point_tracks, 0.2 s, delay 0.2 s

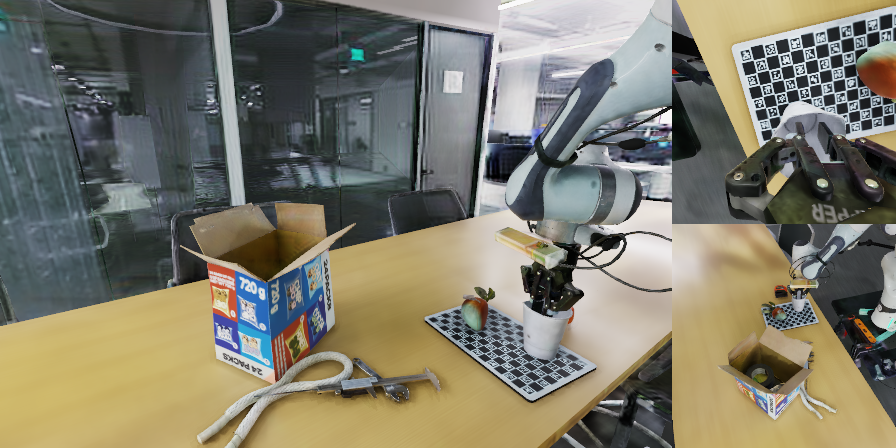R 426 189 698, -5 96 27, -20 -28 94, 24. Camera 489, -2 -96 -29
0: (554.0, 261.2, 0.665)
1: (549.4, 320.7, 0.677)
2: (533.0, 309.4, 0.718)

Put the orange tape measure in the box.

0: (555.1, 254.7, 0.661)
1: (550.4, 314.6, 0.673)
2: (534.0, 303.8, 0.714)
